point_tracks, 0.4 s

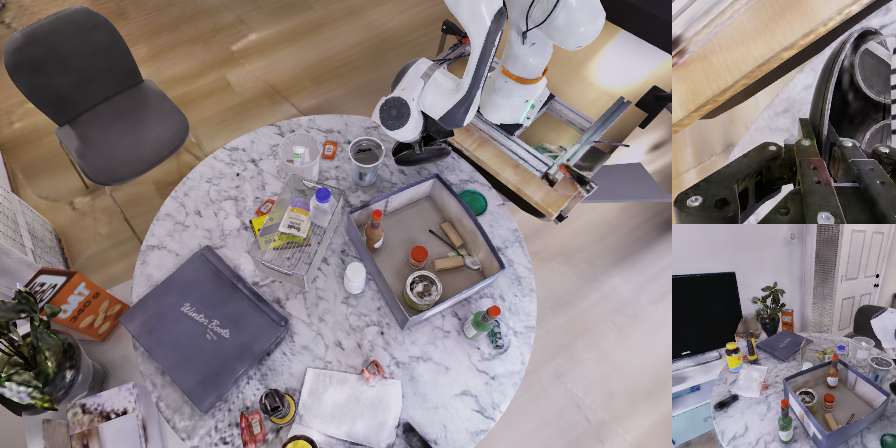R 230 -256 1229, 32 -7 95, 24 97 0, 11. Camera 1073, 0 -46 -89
0: (410.4, 128.0, 1.115)
1: (415.8, 128.6, 1.229)
2: (418.3, 139.1, 1.229)

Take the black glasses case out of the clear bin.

0: (409.6, 127.1, 1.114)
1: (415.5, 129.3, 1.227)
2: (417.1, 136.2, 1.227)
